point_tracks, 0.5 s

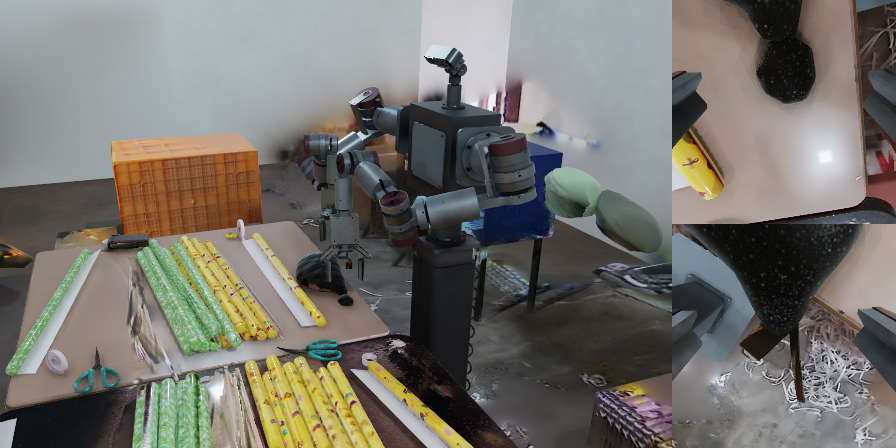R -6 71 2141, 0 94 33, -81 -20 55, 82. L 26 169 1843, 2 97 23, 99 -4 10, 82. Camera 855, 0 -94 -34
0: (334.3, 211.2, 2.102)
1: (346.5, 247.9, 2.113)
2: (322.3, 241.5, 2.170)
10: (344.4, 242.1, 1.815)
11: (362.1, 280.7, 1.848)
12: (327.5, 282.3, 1.838)

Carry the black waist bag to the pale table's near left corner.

0: (334.8, 214.8, 2.110)
1: (344.7, 250.5, 2.127)
2: (325.4, 245.5, 2.172)
10: (344.7, 247.7, 1.819)
11: (358.7, 286.4, 1.851)
12: (331.1, 287.5, 1.844)
